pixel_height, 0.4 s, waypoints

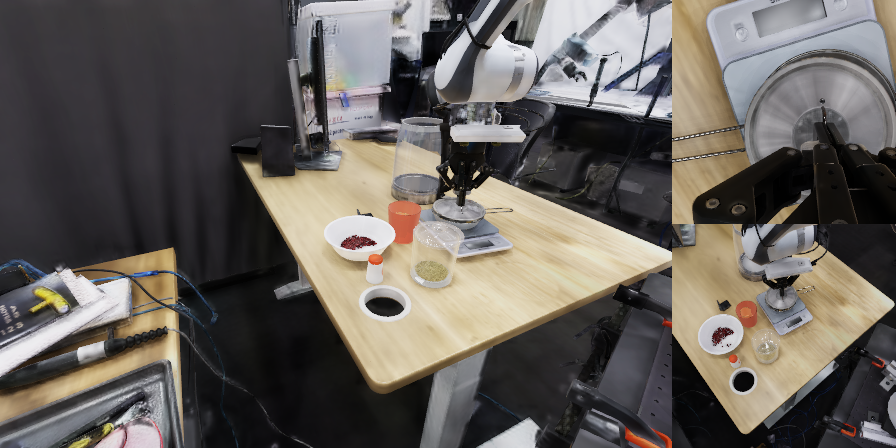R 292 337 713, -1 99 -16, -100 -1 5, 3. Camera 418, -1 49 87, 100 2 0

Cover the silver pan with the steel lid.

R460197093498503499497
